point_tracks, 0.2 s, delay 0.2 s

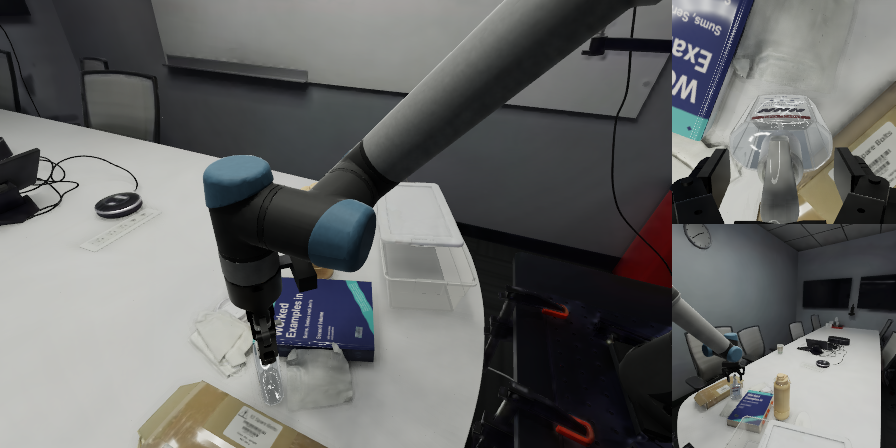R -116 186 526, -2 83 56, 35 53 -77, 60. Camera 597, 2 -83 -56
0: (255.3, 285.3, 0.459)
1: (259.8, 320.1, 0.557)
2: (269.0, 359.9, 0.495)

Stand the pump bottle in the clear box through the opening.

0: (256.9, 289.9, 0.465)
1: (261.4, 323.7, 0.563)
2: (270.5, 363.5, 0.501)
